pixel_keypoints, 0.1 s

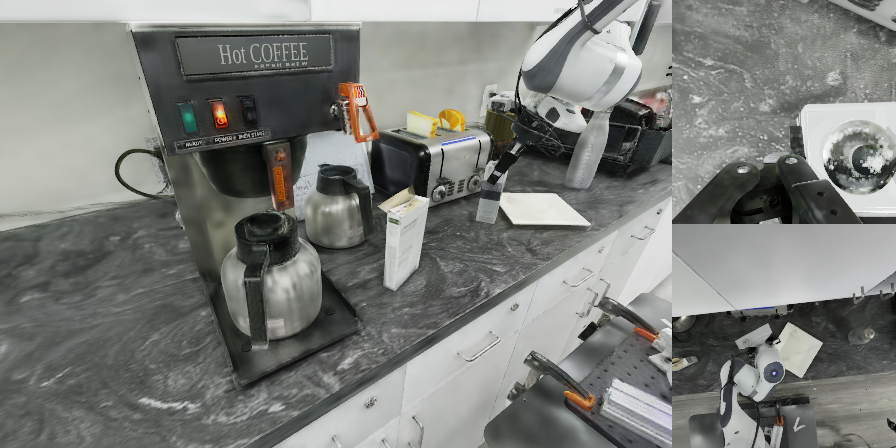R 396 -119 803, -28 71 65, 59 -41 70, 46. Camera 426, -3 -87 -49

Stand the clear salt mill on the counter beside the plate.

R691365498654439482663420513
